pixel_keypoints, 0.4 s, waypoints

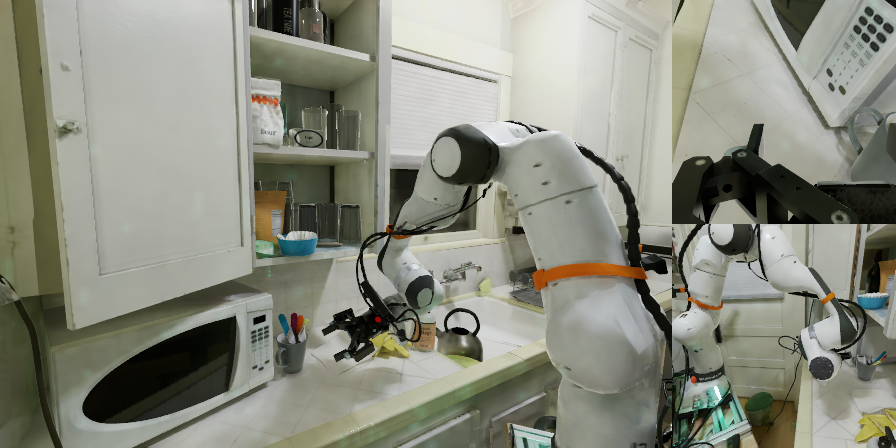R -21 324 865, -90 40 -18, -37 -45 81, 88. Camera 541, 0 -100 -10

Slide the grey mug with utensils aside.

R511670607473705629474680636
